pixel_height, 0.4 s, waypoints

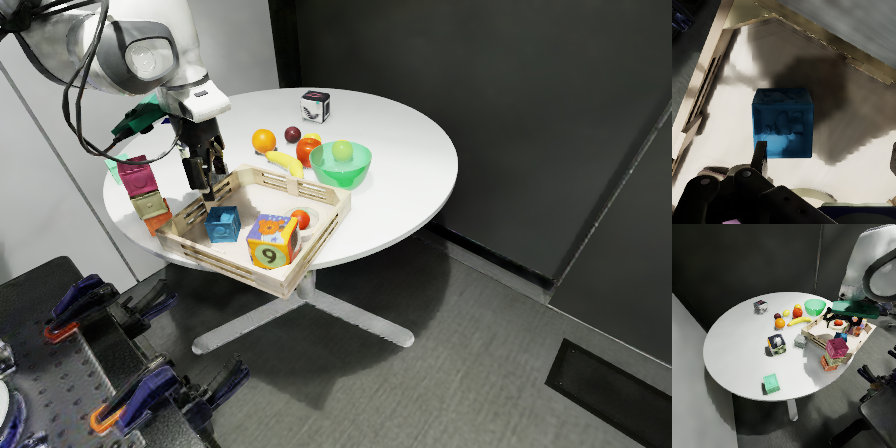R -246 384 559, 1 100 1, -1 -1 100, 84. Camera 487, -1 66 76, 100 2 0

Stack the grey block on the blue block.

R202137142499515502499
